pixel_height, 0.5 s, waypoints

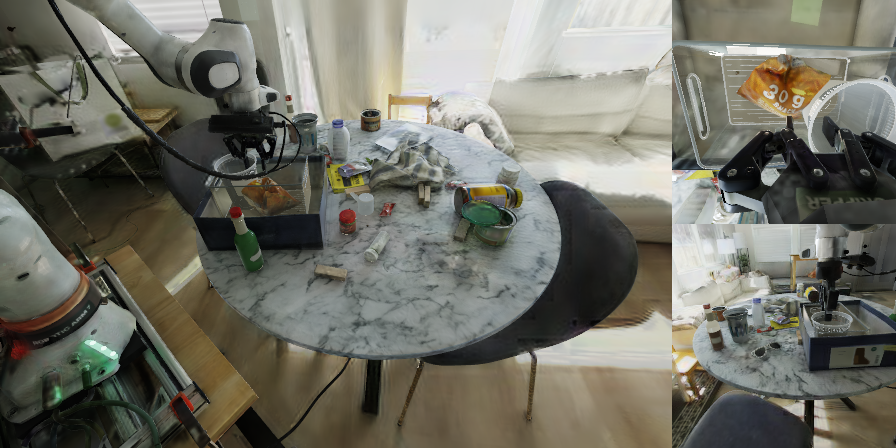R -250 446 735, -7 100 0, -100 -7 3, 40. Camera 576, -4 68 74, 100 6 0

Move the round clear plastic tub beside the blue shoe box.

R255167131500500500460
